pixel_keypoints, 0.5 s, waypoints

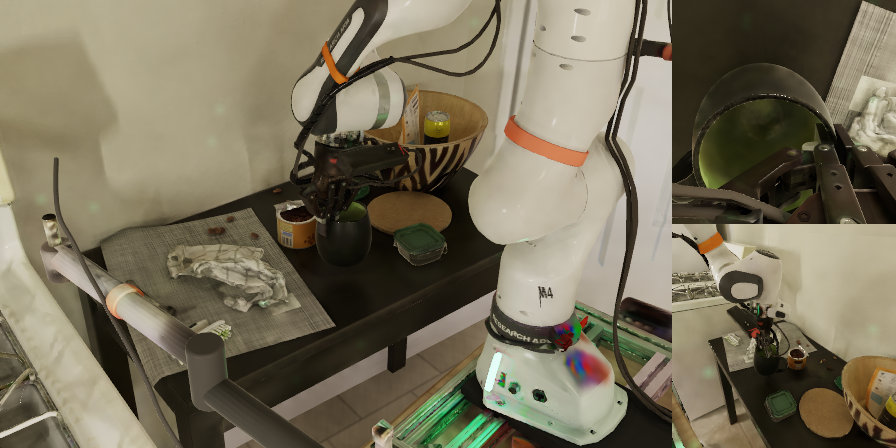R -17 6 1408, -11 90 43, -74 21 -63, 8. Camera 871, 0 -85 -53

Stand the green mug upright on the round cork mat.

R528344535524433534515435541
